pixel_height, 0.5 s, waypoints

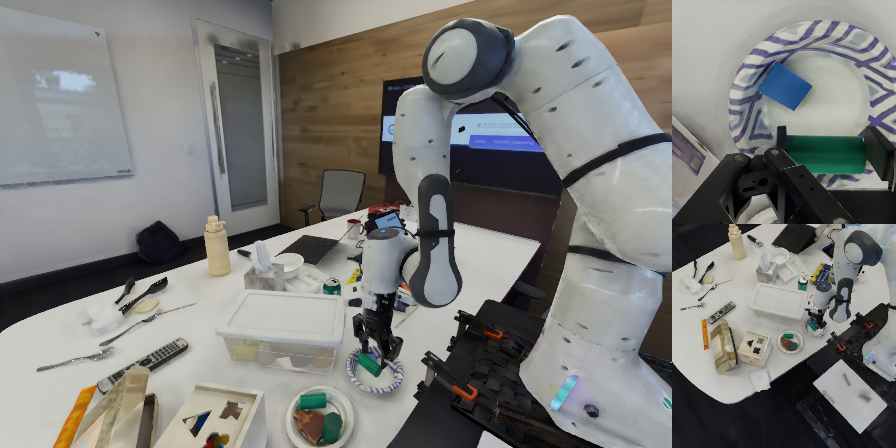R 115 550 551, 2 100 -1, 69 -2 -73, 59. Camera 621, 1 32 95, 100 -3 0

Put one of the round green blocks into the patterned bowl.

R372365042500500502459
